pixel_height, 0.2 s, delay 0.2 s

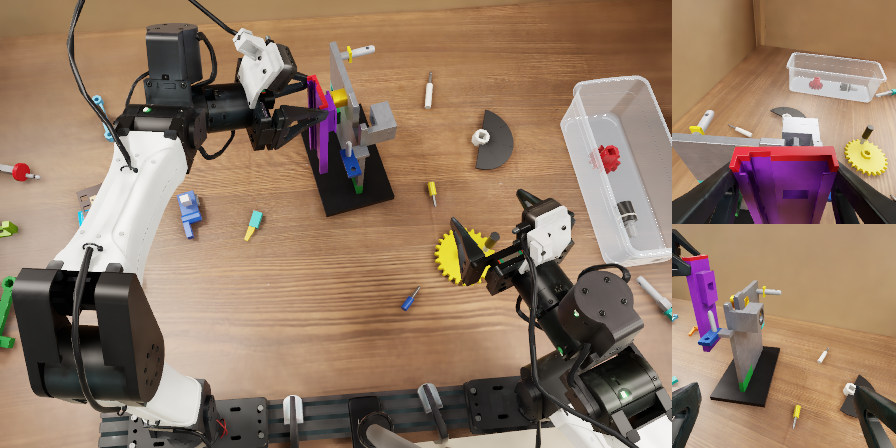R 193 651 275, -41 14 90, 91 0 42, 95. L -36 619 425, 90 30 32, 34 -2 -94, 53. Camera 891, -1 93 37, 100 1 0

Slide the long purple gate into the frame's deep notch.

R491213240 L317092287507506498459
